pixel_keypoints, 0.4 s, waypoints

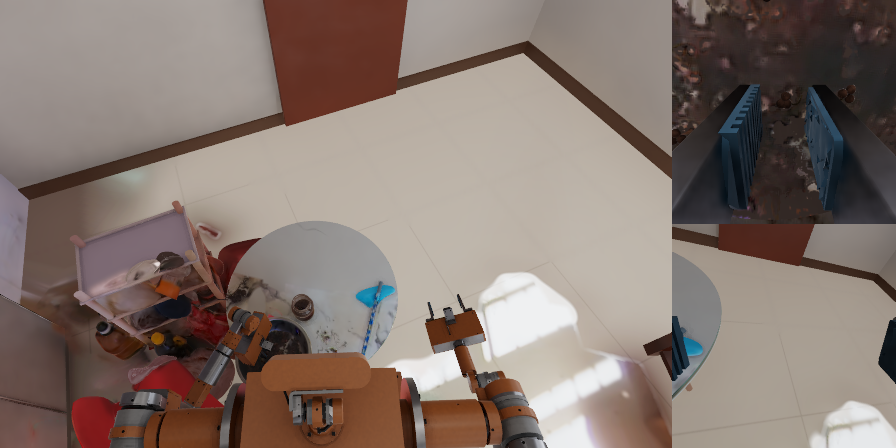R 357 261 1270, -4 -59 81, 94 -30 -17, 88. L -261 470 1418, 19 66 73, -30 75 -59, 20. Camera 1470, -2 -55 -83

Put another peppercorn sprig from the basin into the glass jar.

L419670504428697506432687502
